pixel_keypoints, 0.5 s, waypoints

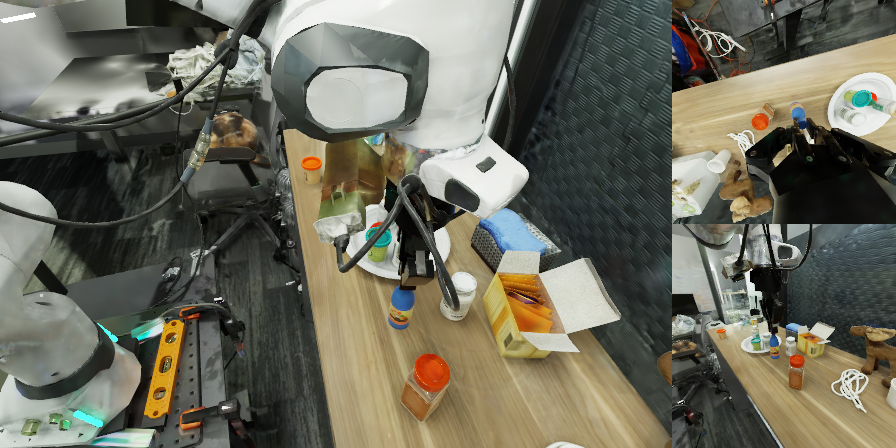R 93 68 468, 2 73 68, 5 -68 73, 15. Camera 549, 0 -72 -69

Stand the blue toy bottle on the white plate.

R604253678589380667586371638
